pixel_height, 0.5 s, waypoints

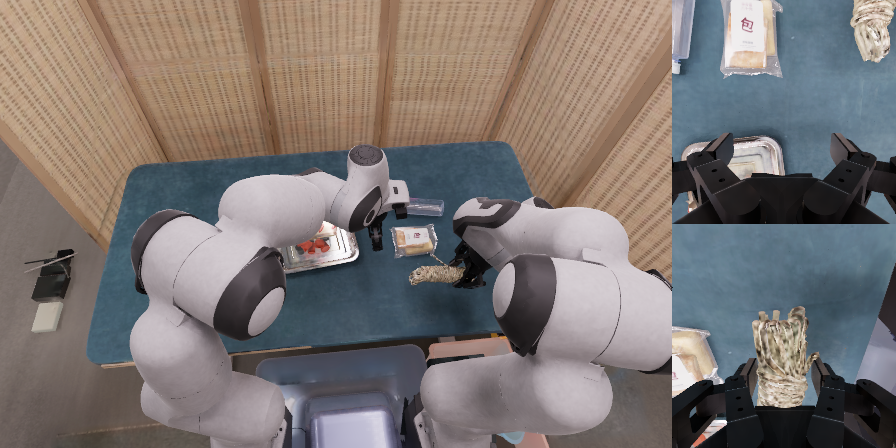R 313 1020 493, -36 93 0, 6 3 -100, 48. L 94 955 583, 12 99 3, 9 2 -100, 85. Camera 1130, -1 84 54, 100 1 0

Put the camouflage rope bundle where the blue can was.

R486287038497496499460 L415231083496502514501
